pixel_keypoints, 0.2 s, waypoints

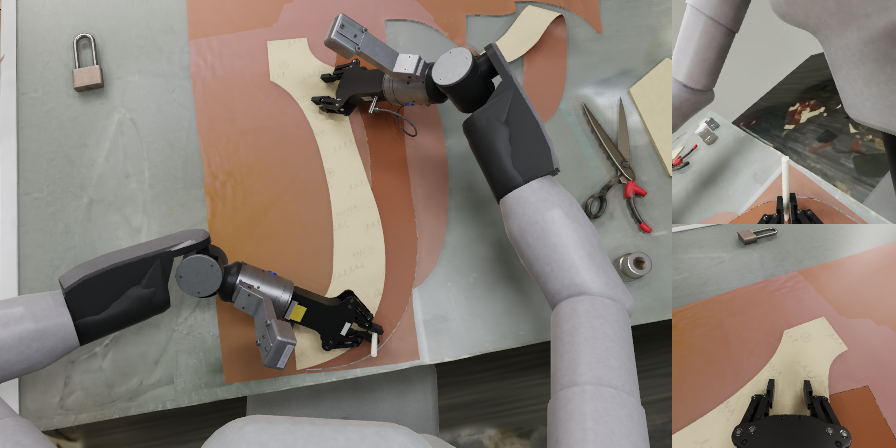R -18 -221 929, -73 -10 68, 35 -90 24, 35. L 55 158 814, 90 37 24, -43 87 23, 7. Camera 851, -1 -27 -96

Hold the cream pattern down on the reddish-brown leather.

R546293500484319501494281499 L457627498526686495533670496
